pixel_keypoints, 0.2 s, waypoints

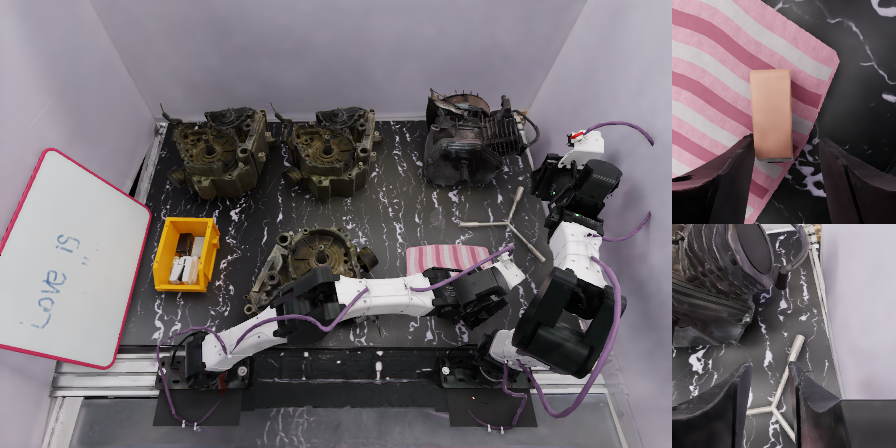R 473 -113 934, 9 -65 76, 100 9 -4, 29. L 314 187 950, 58 9 81, 51 74 -44, 47. Camera 949, 0 -51 -86

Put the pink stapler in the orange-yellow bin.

R724474500697425500715427500 L616622504643632505626601502
